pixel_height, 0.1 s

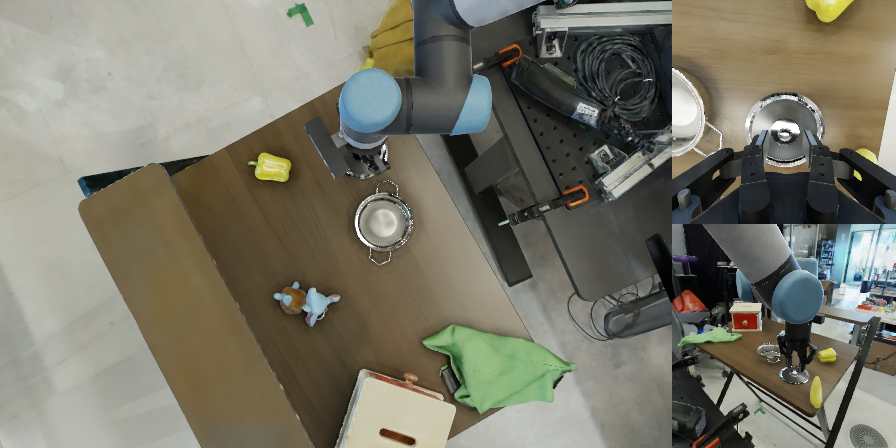R 42 1065 222, 0 100 0, -50 0 86, 36. Camera 1105, 0 100 8, 100 0 0

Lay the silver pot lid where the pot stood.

R361148030500500500501
